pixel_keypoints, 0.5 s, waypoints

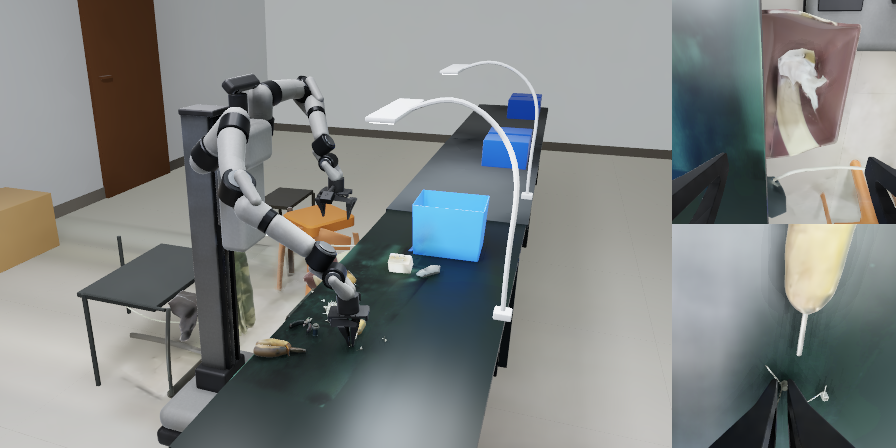R 39 308 1545, 7 96 28, 99 -3 -15, 6. L 0 -33 2092, -1 94 34, -94 -12 31, 89. Camera 833, 0 -94 -34

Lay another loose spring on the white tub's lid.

R512602496511665496518665497 L500437500
